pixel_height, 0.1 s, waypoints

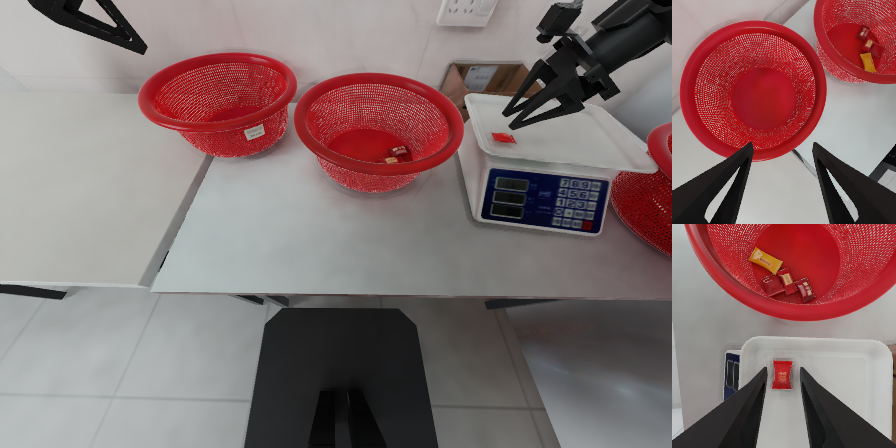R 323 196 336, -43 90 6, 13 -1 99, 37. L -304 105 374, 36 86 35, 70 0 -72, 66. Base. Camera 348, 1 87 49, 100 -1 0

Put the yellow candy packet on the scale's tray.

R491115155499494500501 L127035244500501500499
